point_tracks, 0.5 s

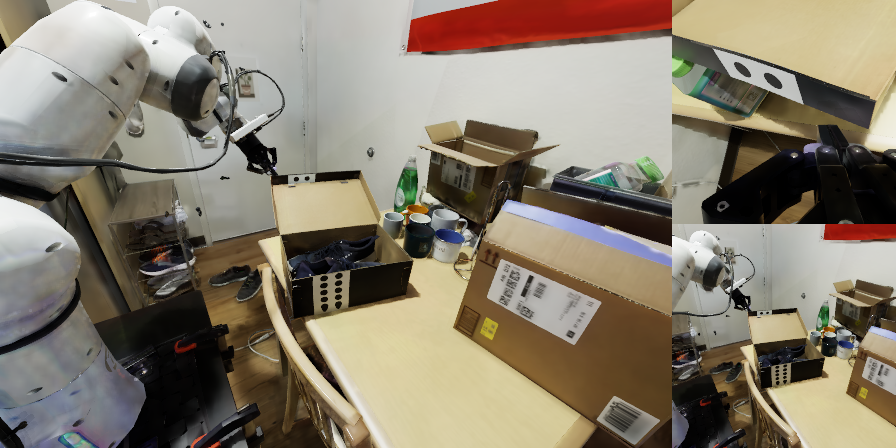R -218 -173 944, 61 76 22, -68 65 -35, 0. Camera 539, 3 -88 -48
0: (252.5, 148.1, 0.917)
1: (277.4, 174.1, 0.947)
2: (273.2, 177.4, 0.940)

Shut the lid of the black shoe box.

0: (263.7, 163.8, 0.935)
1: (288.3, 188.3, 0.968)
2: (284.3, 191.7, 0.961)
